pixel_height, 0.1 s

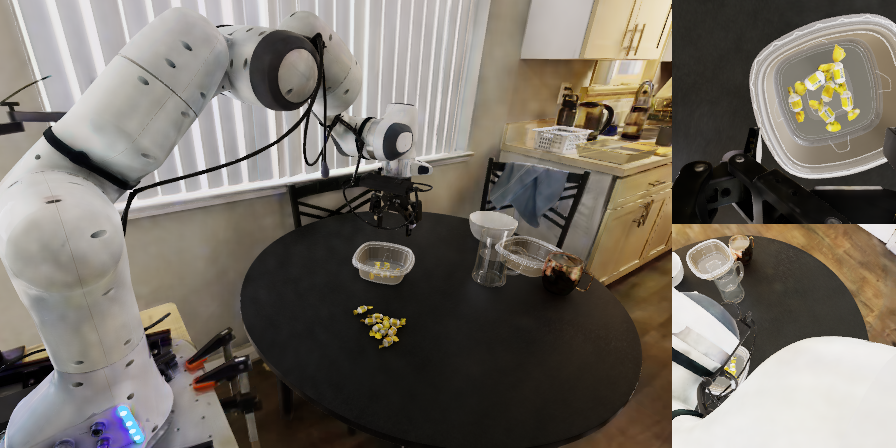R 168 434 917, 1 100 -4, -80 3 60, 88. Camera 583, 0 41 91, 100 -1 0

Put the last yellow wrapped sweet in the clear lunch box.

R393231150503500501500
